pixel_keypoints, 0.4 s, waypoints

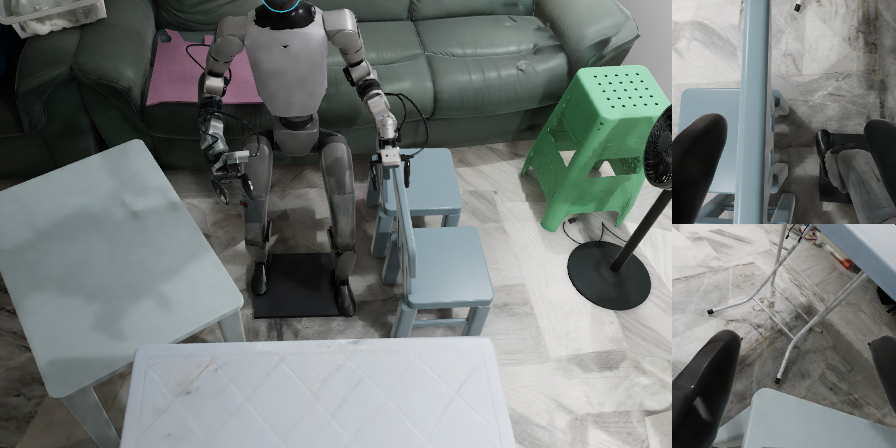R -247 -66 1599, 46 85 -26, -69 16 -71, 73. L 153 -107 1725, 11 96 27, -99 11 4, 78. Camera 2011, 3 -61 -79

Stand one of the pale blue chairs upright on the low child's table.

R391392480432434474405447478 L561364505547430510581423510
